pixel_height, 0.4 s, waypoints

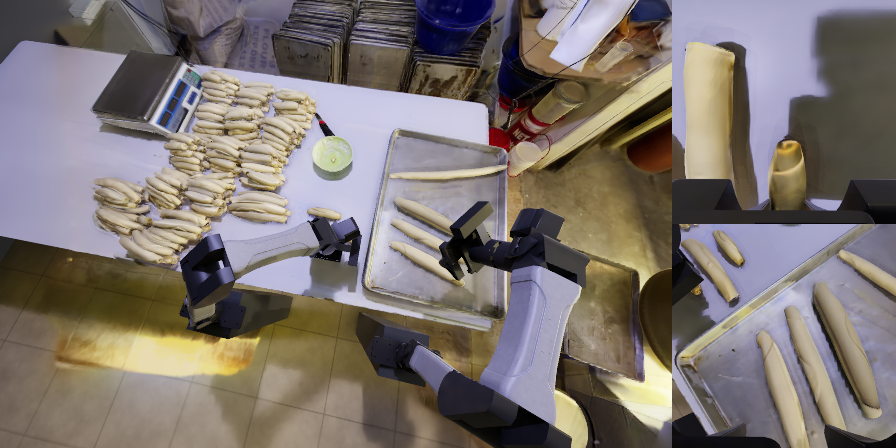R 300 601 111, -35 85 39, 77 2 63, 74. L -76 768 172, 0 99 10, -19 10 -98, 29. Camera 794, -1 95 31, 100 1 0

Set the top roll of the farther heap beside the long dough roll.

R453255192500500500501 L315246029501500499498
